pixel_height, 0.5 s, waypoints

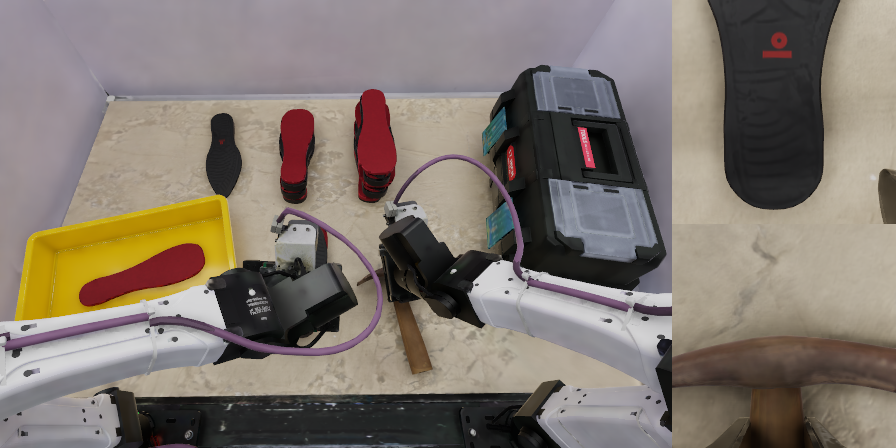R 113 663 245, -16 84 51, 97 5 23, 22. L -64 605 186, 2 81 59, 100 0 -4, 89. Camera 694, 0 87 49, 100 0 0

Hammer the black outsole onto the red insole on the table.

R400284027499499494478 L297304089500500500501
